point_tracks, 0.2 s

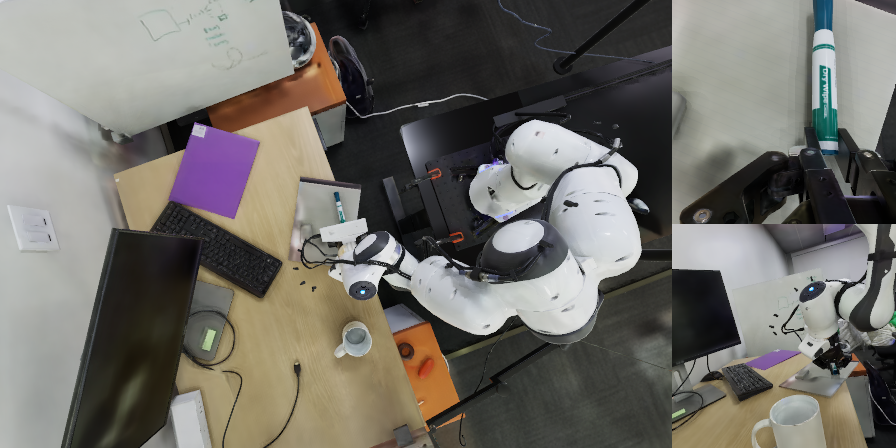R 28 13 1102, -11 -45 89, 97 -22 1, 19. Camera 1126, 0 -9 -100
0: (349.6, 245.9, 0.996)
1: (338.8, 229.1, 1.102)
2: (349.9, 226.5, 1.102)

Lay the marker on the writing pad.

0: (348.0, 245.2, 1.000)
1: (334.1, 229.8, 1.106)
2: (351.1, 225.8, 1.107)
